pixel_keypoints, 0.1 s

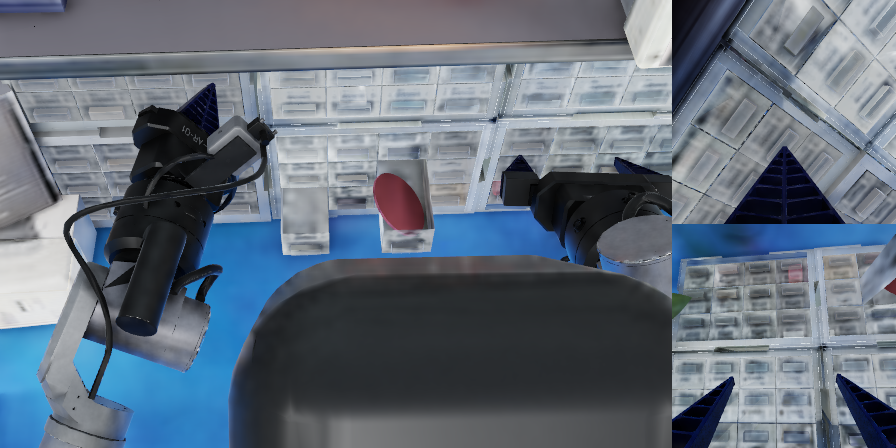R 251 -64 887, 3 -38 92, -100 -3 2, 102. L -136 -144 891, 20 -82 54, 63 53 57, 0. Camera 944, 0 -55 -83

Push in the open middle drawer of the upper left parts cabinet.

R759473501789415501671411501 L342428502382307502369290502
